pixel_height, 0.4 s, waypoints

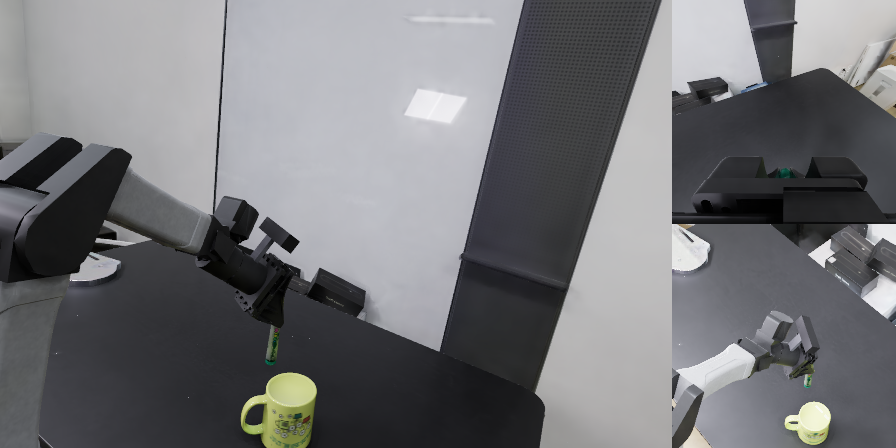R -58 396 677, 68 59 45, 54 2 -84, 14. Camera 559, 4 28 96, 99 -14 0

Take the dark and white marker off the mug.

R270337120500516498486
